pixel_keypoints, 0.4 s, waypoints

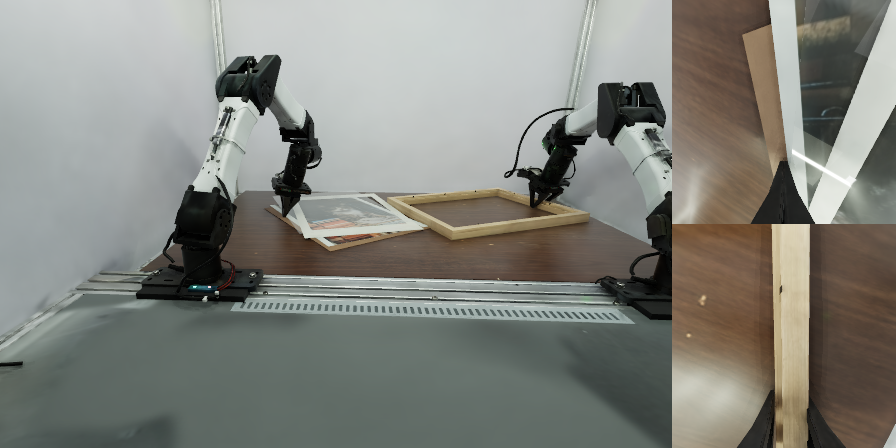R 632 -64 1119, -9 79 60, 95 -11 30, 26. L -146 -33 1017, -27 89 36, 90 11 42, 1. Camera 303, 0 -95 -31

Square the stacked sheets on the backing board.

R720420497699471501707469495 L450410478445472480434469474
